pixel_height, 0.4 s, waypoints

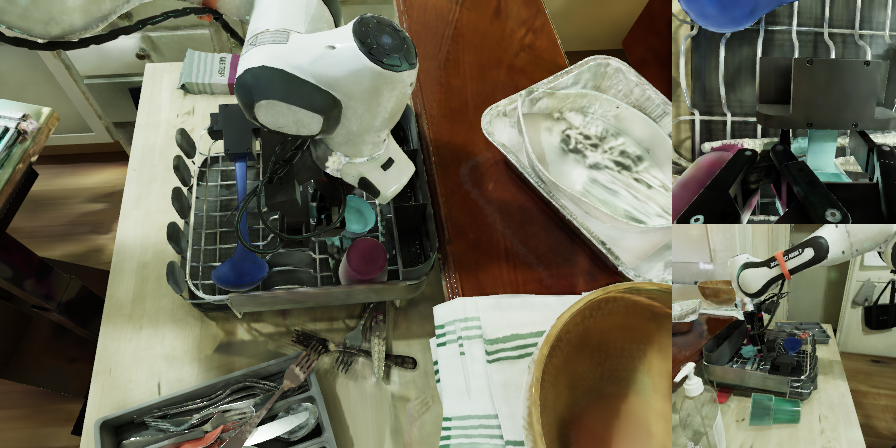R -28 653 360, -22 98 0, -11 -3 99, 49. Camera 752, 0 89 46, 100 0 0

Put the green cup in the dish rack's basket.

R313178183493497495501
